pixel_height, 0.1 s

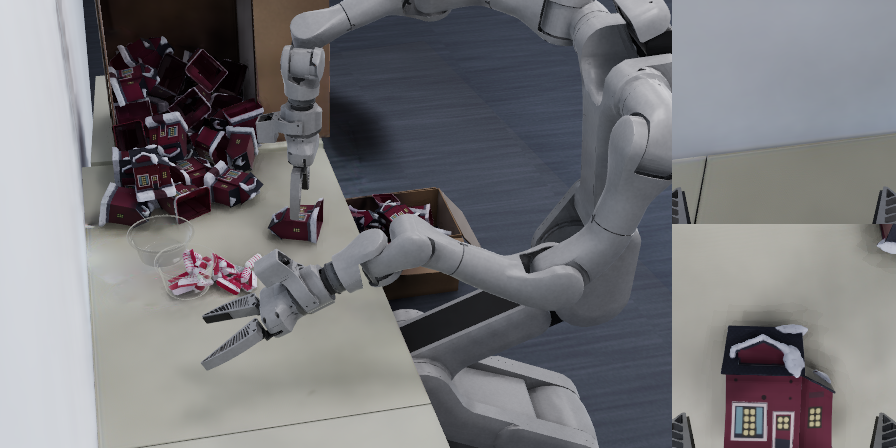R -81 1249 1960, -3 100 1, 15 0 99, 114. L -225 1196 1416, -87 48 -10, -9 3 100, 119. Base. Camera 1333, 0 56 83, 100 0 0

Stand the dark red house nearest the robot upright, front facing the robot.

R298200085500501501501 L209340137500500500500 B500500500
